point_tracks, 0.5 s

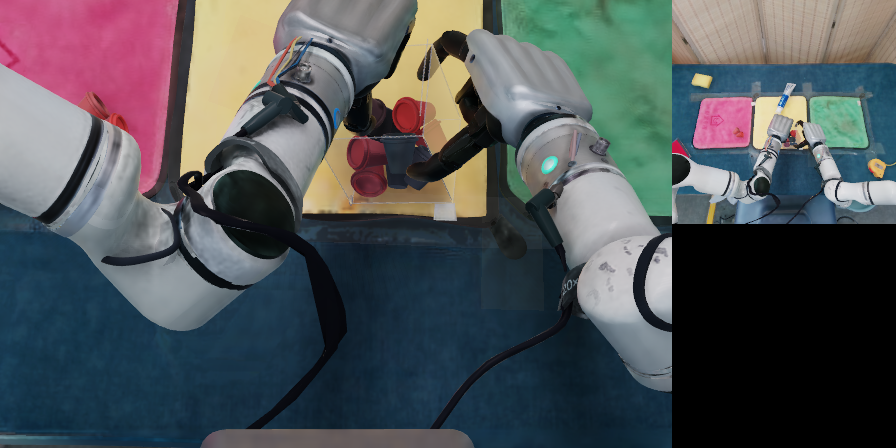R 72 -78 860, -74 20 64, 12 -90 42, 82, tips -13 81 140, -19 148 150, -26 80 94, -40 82 78, -56 82 70. L 31 -98 829, 32 45 84, 36 -87 33, 38, tips 13 94 125, 31 125 146, 28 79 83, 42 83 73, 66 79 80. Camera 851, 0 -43 -90
0: (557.9, 82.5, 0.782)
1: (420.8, 182.1, 0.838)
2: (432.1, 71.7, 0.881)
3: (-0.013, 0.081, 0.140)
4: (-0.019, 0.148, 0.150)
5: (-0.026, 0.080, 0.094)
6: (-0.040, 0.082, 0.078)
7: (-0.056, 0.082, 0.070)
10: (325.6, -1.3, 0.729)
11: (389.9, 64.7, 0.838)
12: (363.9, 127.5, 0.819)
13: (0.013, 0.094, 0.125)
14: (0.031, 0.125, 0.146)
15: (0.028, 0.079, 0.083)
16: (0.042, 0.083, 0.073)
17: (0.066, 0.079, 0.080)

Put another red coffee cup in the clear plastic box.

0: (558.6, 83.0, 0.783)
1: (421.5, 175.1, 0.841)
2: (431.4, 78.1, 0.879)
10: (264.2, -47.2, 0.701)
11: (336.5, 25.4, 0.813)
12: (300.8, 95.1, 0.792)
13: (0.012, 0.094, 0.125)
